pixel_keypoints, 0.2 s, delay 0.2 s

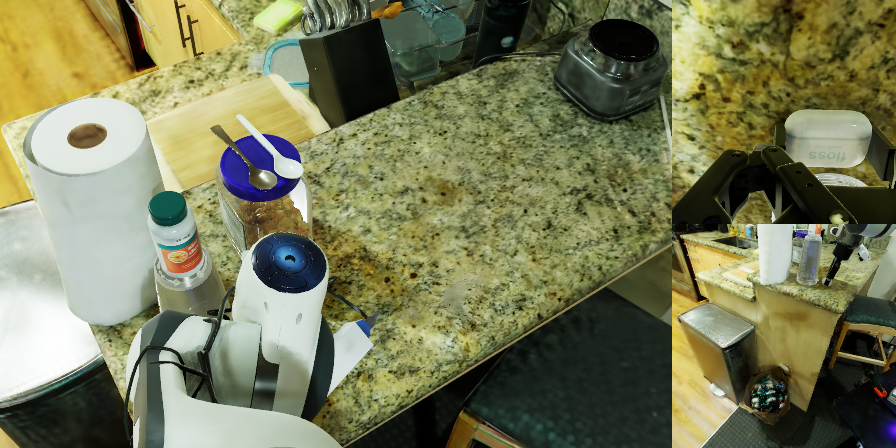R -110 197 897, -21 47 86, -65 58 -48, 60. Camera 839, 2 -63 -78

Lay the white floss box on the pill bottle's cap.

R429627404428664405406697424
